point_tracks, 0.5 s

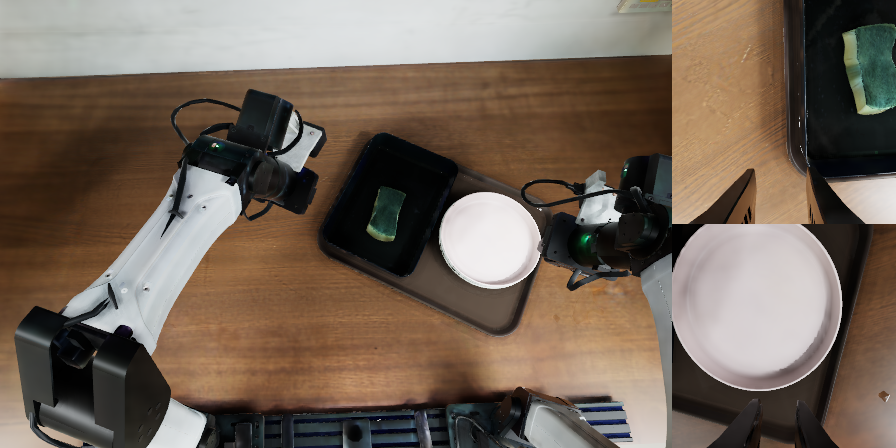R 329 37 653, -7 8 99, 95 32 4, 18. L -55 -56 700, 32 4 95, 88 36 -31, 26. Camera 790, 0 -36 -93
0: (603.1, 245.8, 0.534)
1: (537.7, 244.4, 0.652)
2: (560.3, 252.1, 0.654)
10: (269.2, 179.8, 0.586)
11: (314.9, 194.9, 0.693)
12: (291.3, 185.7, 0.707)

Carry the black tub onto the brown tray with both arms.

done
